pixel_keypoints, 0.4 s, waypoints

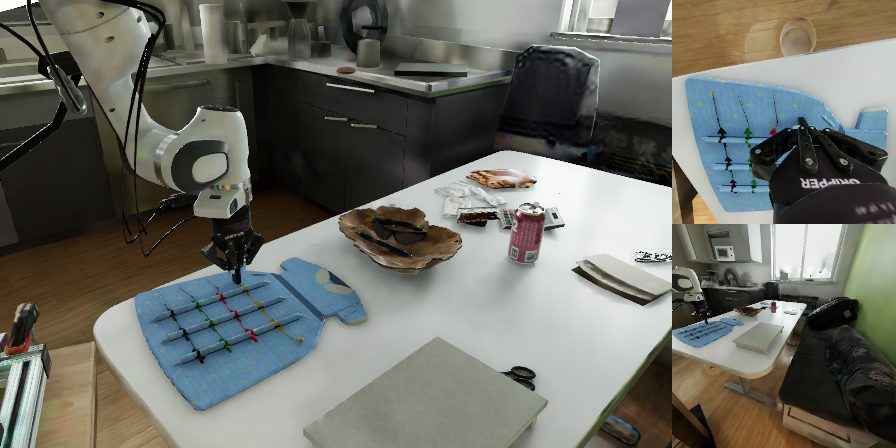R -201 108 1042, 0 90 44, 83 -25 51, 0. Camera 572, 0 -90 -44

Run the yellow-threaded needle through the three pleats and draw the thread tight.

R391496508393577508400574505
